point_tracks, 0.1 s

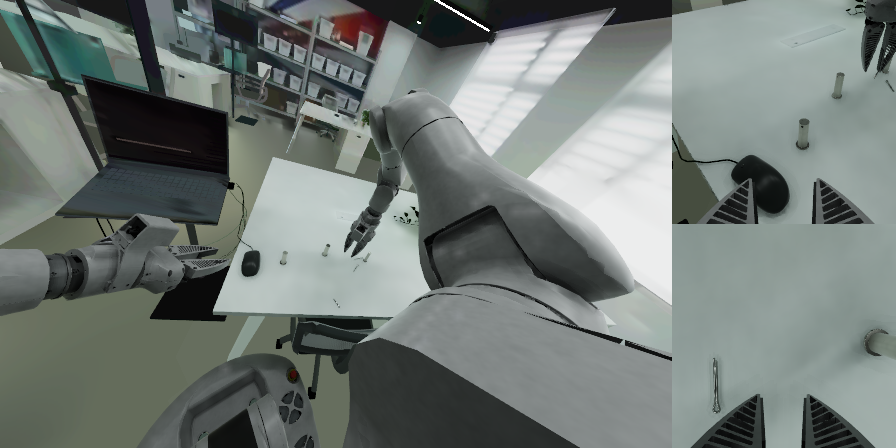R 63 127 856, -34 71 61, -80 -56 21, 28. L -306 86 488, 24 8 97, 81 54 -24, 41. Base. Head -38 45. Camera 659, 31 -73 -61
0: (360.7, 234.0, 0.782)
1: (354.1, 255.1, 0.851)
2: (345.4, 248.8, 0.861)
10: (166.8, 262.8, 0.372)
11: (225.8, 264.0, 0.481)
12: (210.4, 250.5, 0.495)
base: (0.000, 0.000, 0.000)
head: (-0.661, 0.788)

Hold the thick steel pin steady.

0: (367.5, 242.6, 0.789)
1: (360.9, 263.4, 0.856)
2: (351.9, 256.6, 0.869)
10: (166.8, 262.8, 0.372)
11: (226.1, 264.2, 0.480)
12: (210.2, 250.3, 0.495)
base: (0.000, 0.000, -0.004)
head: (-0.661, 0.787)
